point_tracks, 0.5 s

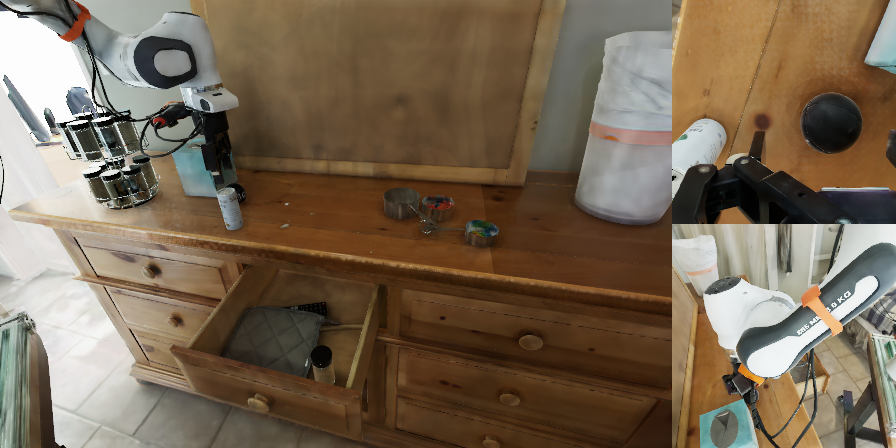R -281 -120 826, 6 84 53, -6 -53 85, 87. Camera 402, -7 -84 -53
0: (212.3, 129.0, 0.762)
1: (219.5, 185.6, 0.781)
2: (229.2, 168.3, 0.871)

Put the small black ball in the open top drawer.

0: (216.5, 129.0, 0.773)
1: (223.5, 184.9, 0.791)
2: (233.5, 167.8, 0.882)
